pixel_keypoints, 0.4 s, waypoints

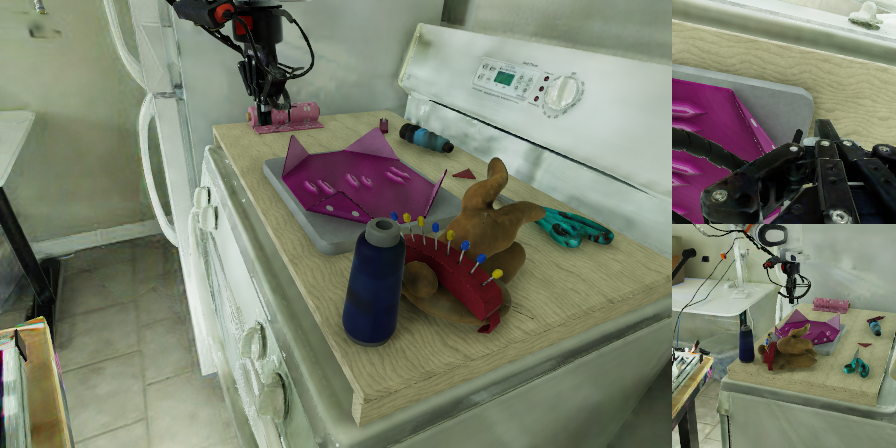R -119 -176 644, -2 85 53, -57 -44 69, 0. Camera 348, 5 -85 -53

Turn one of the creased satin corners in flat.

R452261499457379496450372501
